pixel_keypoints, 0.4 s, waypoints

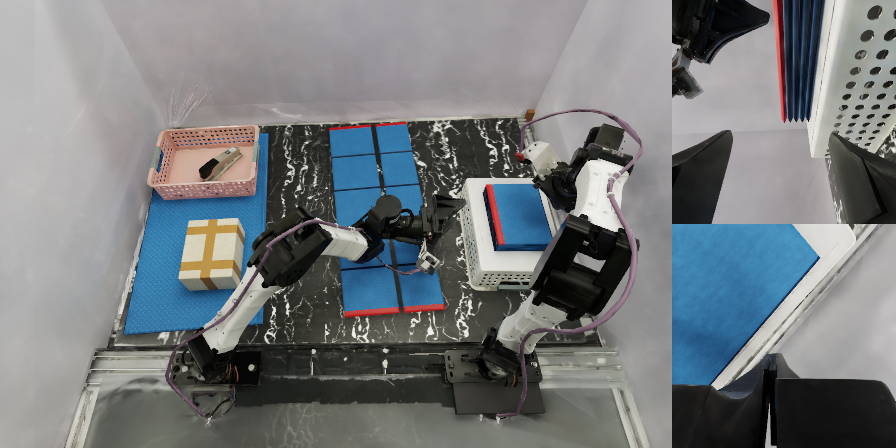R 506 -48 946, 2 9 100, 70 -71 5, 0. L 286 -22 975, 100 0 -4, 3 50 86, 76. Camera 960, -5 -52 -85

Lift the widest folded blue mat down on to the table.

R748456500715473500721464500 L571493514616509516625478518
